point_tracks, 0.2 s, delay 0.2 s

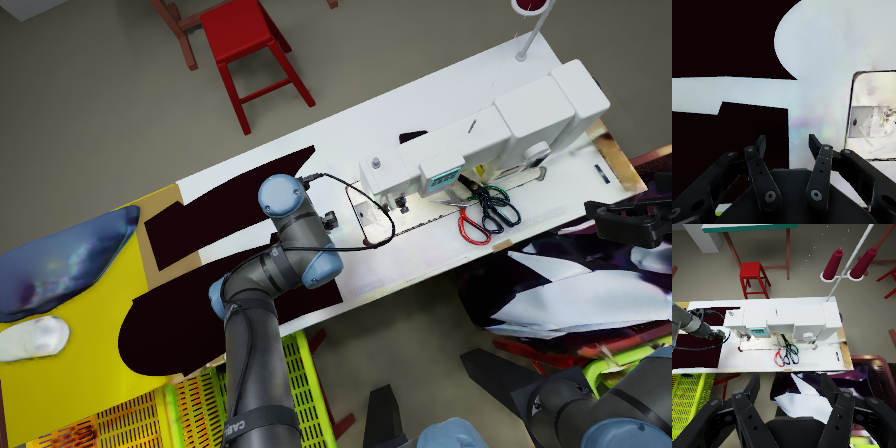R 355 -36 428, -6 -22 97, 93 -37 -3, 88. L -54 29 870, 13 23 96, 93 -37 -4, 70. Camera 880, -13 -23 -97
0: (737.7, 213.5, 0.311)
1: (581.0, 211.2, 0.429)
2: (663.2, 178.5, 0.426)
10: (304.2, 224.6, 0.755)
11: (331.2, 228.8, 0.869)
12: (298.3, 242.1, 0.872)

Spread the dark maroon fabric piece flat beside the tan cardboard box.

10: (302.9, 229.8, 0.652)
11: (333.5, 233.6, 0.767)
12: (296.2, 248.6, 0.770)
